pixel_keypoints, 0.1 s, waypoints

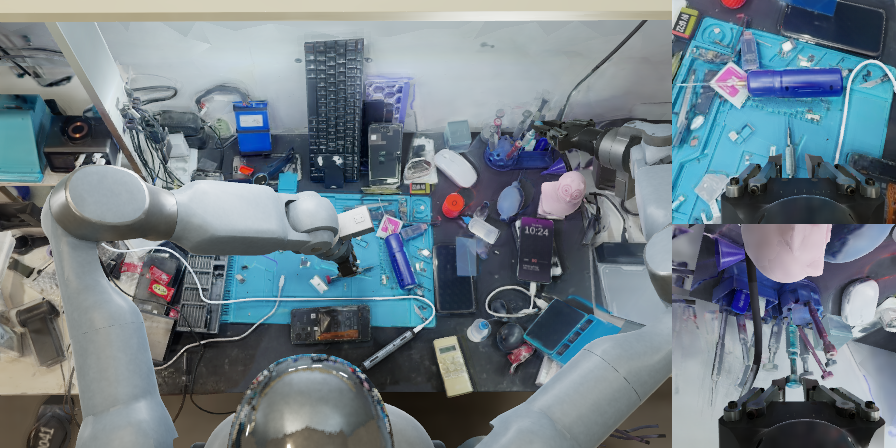R 426 -207 1287, -45 -35 83, -86 42 -29, 18. L 42 89 1282, 29 31 91, 26 89 -38, 26. Camera 1269, 1 -38 -93

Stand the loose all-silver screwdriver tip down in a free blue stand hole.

R743369505703346503694353506 L503540501522579501515545502
